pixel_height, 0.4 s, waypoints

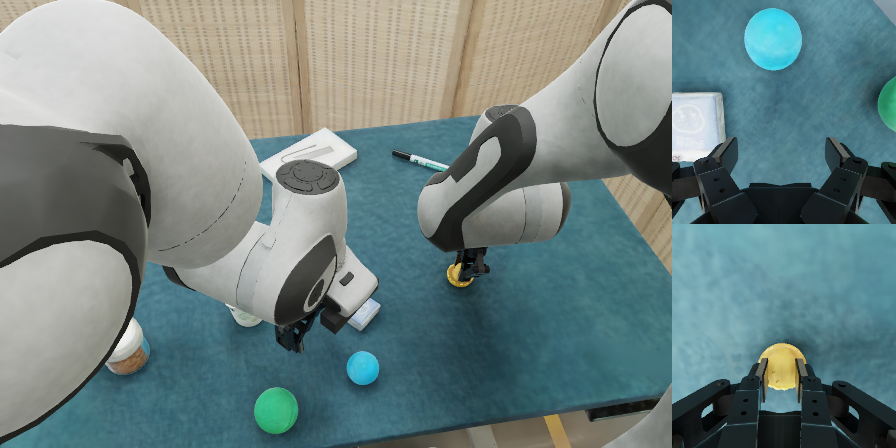R 225 730 520, 0 100 0, 5 0 -100, 23. L -32 714 392, -1 100 -1, -64 -1 -77, 76. Camera 771, 0 76 65, 100 0 0

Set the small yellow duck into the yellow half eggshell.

R463266041500499501520 L315327057500500500501
